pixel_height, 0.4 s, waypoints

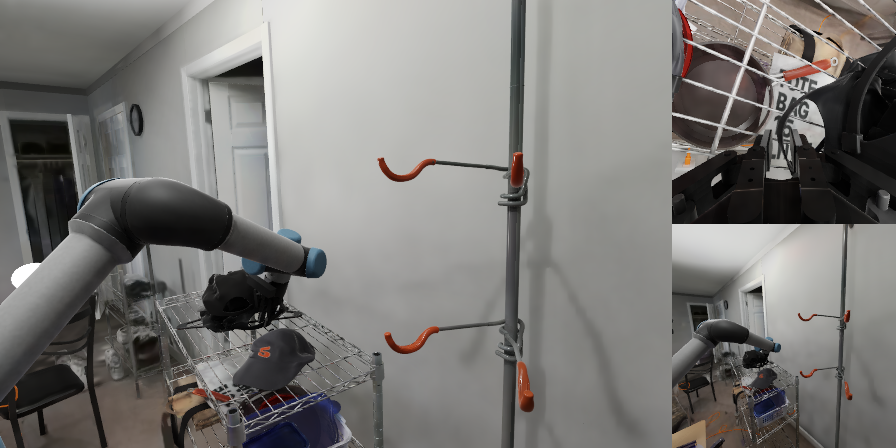R -241 461 1129, -34 92 18, -78 -38 50, 18. Camera 497, -1 15 99, 100 4 0

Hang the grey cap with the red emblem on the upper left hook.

R271309072500500500501
